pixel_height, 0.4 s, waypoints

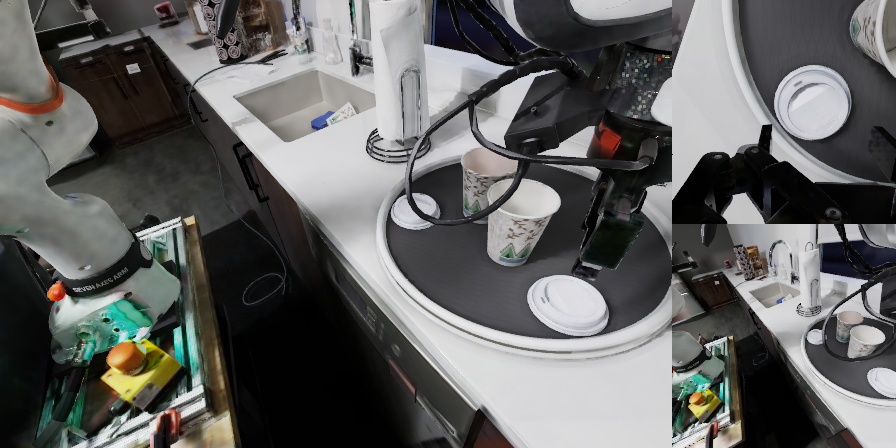R 240 312 254, -1 100 -2, 56 2 83, 75. Camera 447, -10 67 74, 99 15 0

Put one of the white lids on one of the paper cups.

R579282071503501500513
